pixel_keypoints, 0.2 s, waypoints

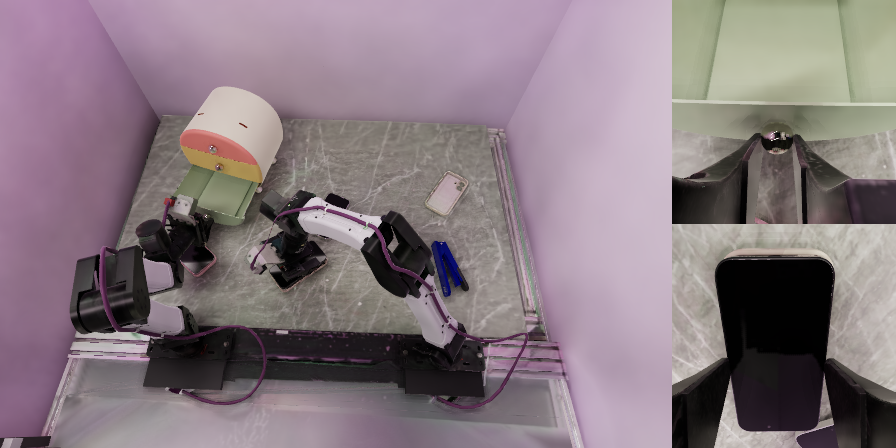R -104 102 998, -28 65 71, -61 -69 39, 72. L -355 -13 1036, 29 -67 68, 95 27 -15, 22. Camera 974, 1 -47 -88

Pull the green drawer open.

R471518507470576511453544504 L346540500375495501367491499
